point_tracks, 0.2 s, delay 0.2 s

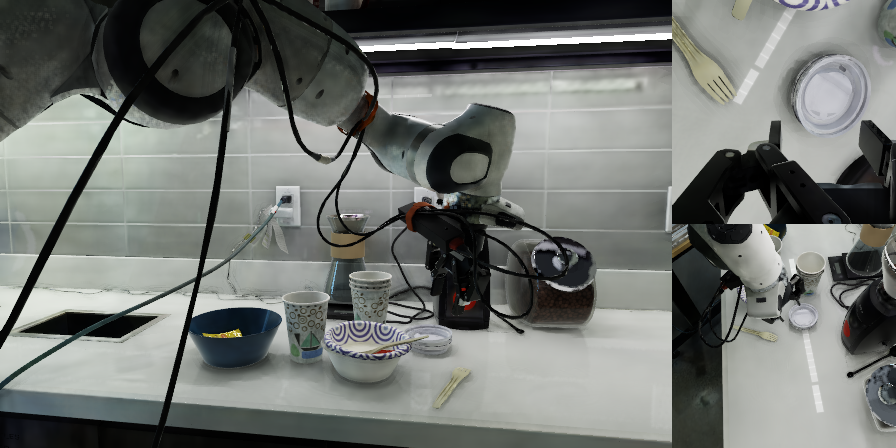R 203 141 755, -10 92 38, -41 -39 83, 60. Camera 324, 0 -100 -10
0: (460.5, 241.8, 0.709)
1: (461.2, 313.2, 0.722)
2: (433.5, 289.5, 0.788)

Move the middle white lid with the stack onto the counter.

done
